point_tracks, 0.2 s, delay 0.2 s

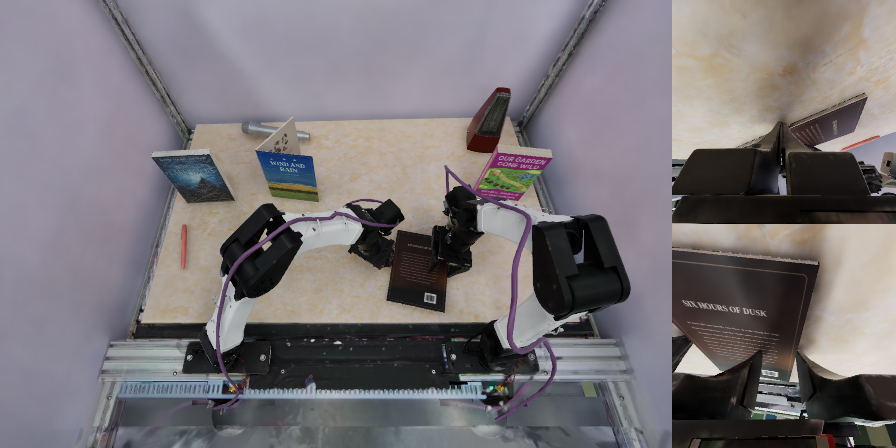R 278 120 890, -12 47 87, 97 23 1, 45. L 135 104 909, 24 36 90, 57 -80 17, 0. Camera 863, -4 -48 -87
0: (460.7, 251.1, 0.785)
1: (428.8, 266.6, 0.889)
2: (452.6, 272.1, 0.890)
10: (380.8, 249.6, 0.801)
11: (387.9, 259.2, 0.911)
12: (383.9, 265.3, 0.908)

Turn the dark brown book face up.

0: (458.5, 245.0, 0.767)
1: (423.5, 260.1, 0.870)
2: (446.8, 266.3, 0.874)
10: (381.0, 250.3, 0.801)
11: (388.1, 259.9, 0.911)
12: (384.1, 266.0, 0.908)
